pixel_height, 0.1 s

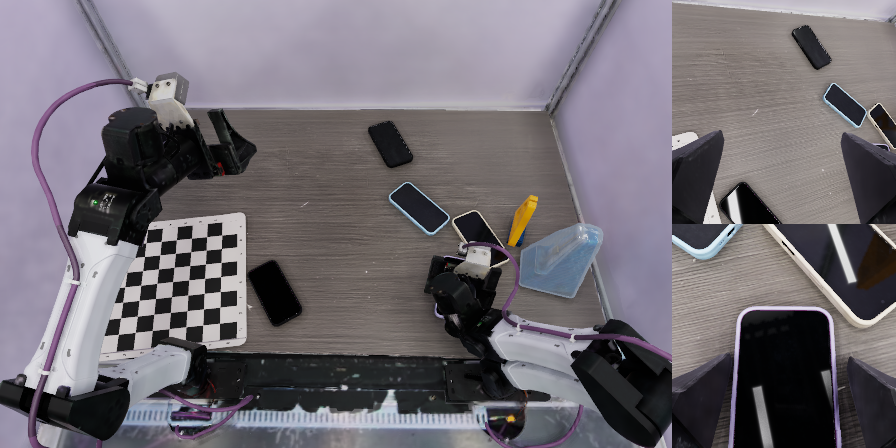R 252 933 400, 23 43 87, 97 -2 -25, 90. L -199 584 488, 37 36 86, 90 -36 -24, 90. Camera 956, -2 87 50, 100 2 0

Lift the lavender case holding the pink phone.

R456275022499496501500 L227147373
